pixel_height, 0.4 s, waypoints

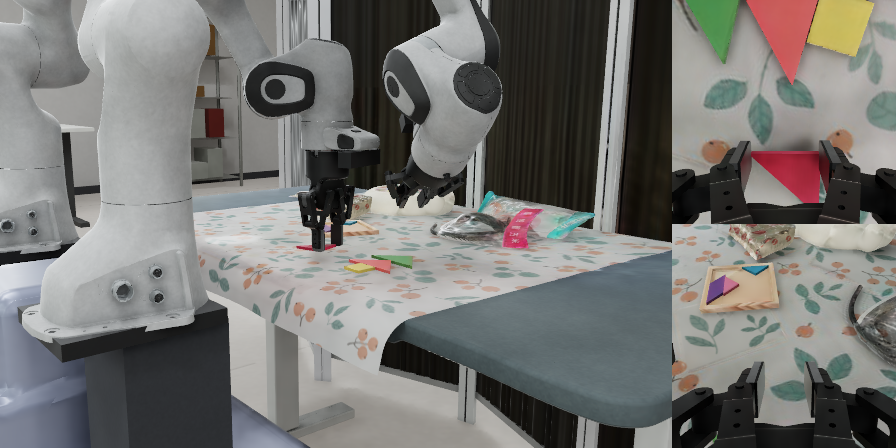R 133 178 1155, -16 57 80, 98 0 19, 28. L -14 247 1142, 0 100 0, -56 0 -83, 46. Camera 280, 0 19 98, 100 0 0

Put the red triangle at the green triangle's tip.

R413199102 L343218063501428500490
